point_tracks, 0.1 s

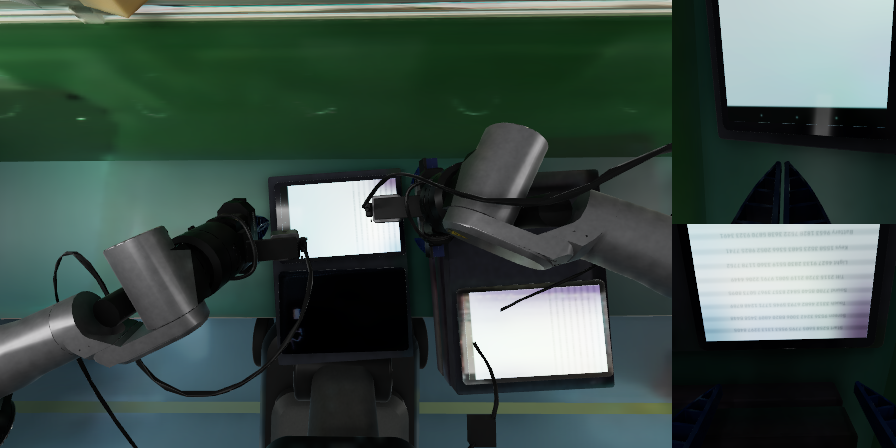R 155 -24 655, -7 4 100, -6 -100 4, 99. L -138 1 654, 22 -25 94, 7 97 24, 3. Camera 734, -1 -4 -100
0: (442.6, 205.2, 0.536)
1: (421.2, 243.3, 0.653)
2: (416.6, 179.8, 0.658)
10: (229.5, 243.7, 0.541)
11: (262.9, 230.1, 0.657)
12: (261.4, 218.4, 0.652)

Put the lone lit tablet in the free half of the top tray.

0: (436.4, 206.3, 0.552)
1: (416.8, 243.2, 0.670)
2: (412.2, 181.1, 0.674)
10: (234.4, 243.3, 0.559)
11: (266.0, 230.5, 0.675)
12: (264.5, 218.7, 0.669)
